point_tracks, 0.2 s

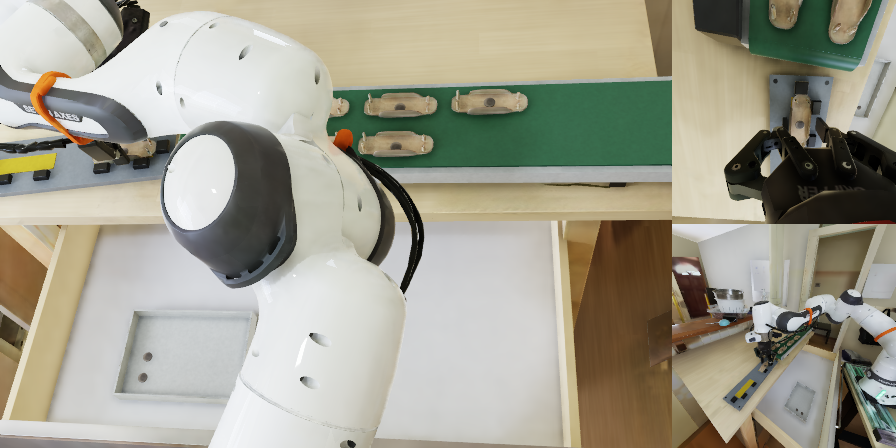R -309 -115 1086, 20 51 84, 3 85 -52, 48. Camera 848, -17 -49 -85
0: (83.4, 90.0, 0.986)
1: (125.8, 126.1, 1.104)
2: (120.1, 163.7, 1.068)

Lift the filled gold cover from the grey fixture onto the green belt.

0: (82.6, 93.7, 0.988)
1: (123.8, 128.0, 1.108)
2: (117.8, 166.0, 1.073)
